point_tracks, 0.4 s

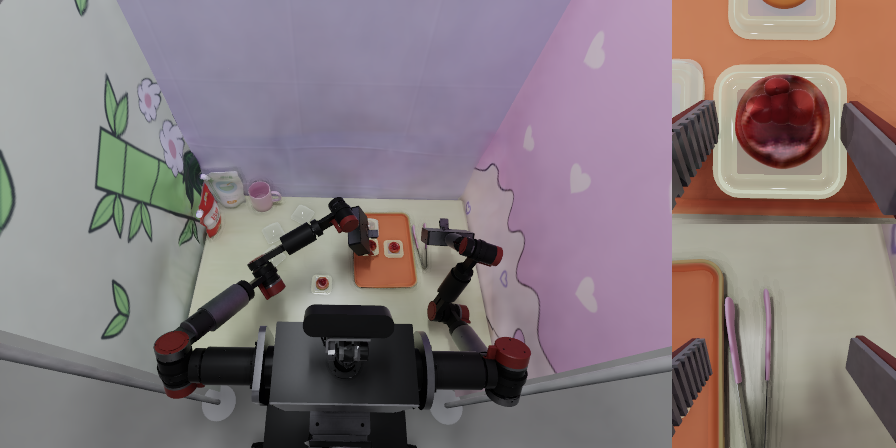R 346 29 1254, 1 -10 99, 100 5 -1, 70. L 120 73 1310, 40 44 81, 2 87 -49, 60. Camera 1220, 2 -49 -87
0: (447.2, 237.5, 1.135)
1: (424.0, 231.9, 1.254)
2: (450.3, 233.3, 1.254)
10: (357.8, 230.2, 1.213)
11: (370.3, 254.7, 1.291)
12: (368.9, 234.6, 1.329)

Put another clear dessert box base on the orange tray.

0: (445.7, 237.2, 1.135)
1: (422.5, 231.9, 1.255)
2: (448.8, 233.1, 1.254)
10: (357.1, 232.8, 1.229)
11: (369.3, 256.4, 1.308)
12: (367.9, 237.1, 1.345)
